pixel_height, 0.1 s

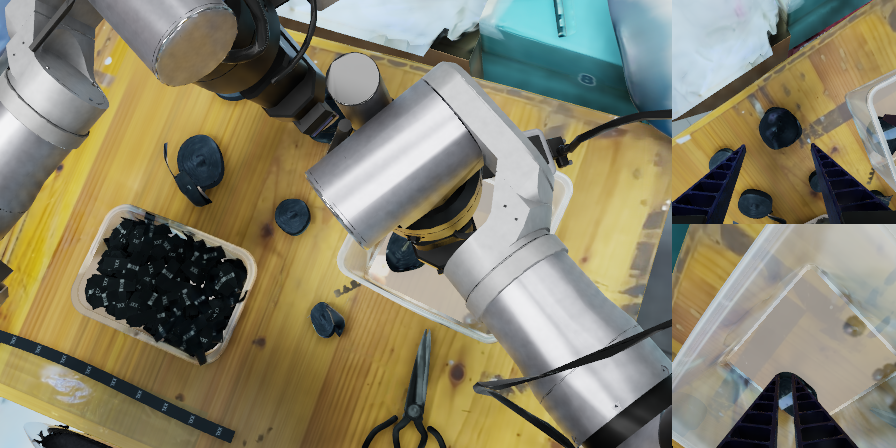R -62 831 219, 5 99 13, 28 12 -95, 15. L -177 777 340, 22 96 16, 60 -1 -80, 73. Camera 854, -18 95 25, 98 19 0

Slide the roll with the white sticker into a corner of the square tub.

R431221024500499500499 L309088076500500500499
